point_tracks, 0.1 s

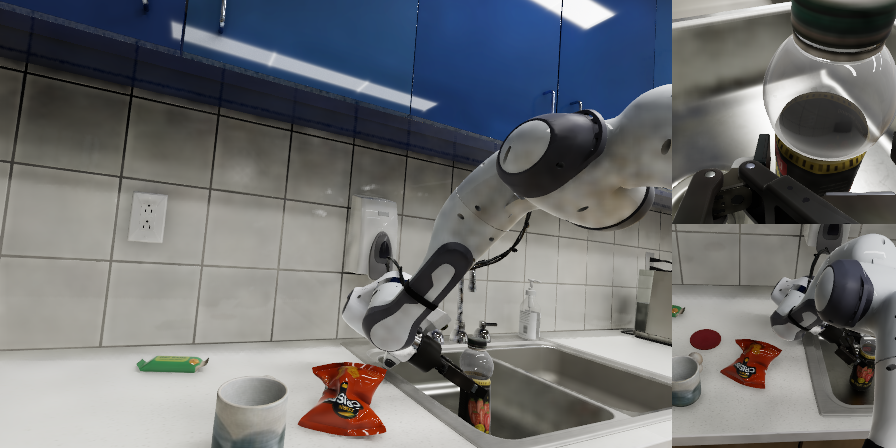R 313 365 753, 83 55 -2, 3 -9 -100, 87. Camera 291, 9 -99 6
0: (430.6, 356.9, 0.756)
1: (465.8, 378.2, 0.806)
2: (487.0, 396.8, 0.700)

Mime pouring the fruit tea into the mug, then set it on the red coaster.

0: (433.0, 361.1, 0.760)
1: (466.7, 382.0, 0.813)
2: (488.8, 401.6, 0.706)
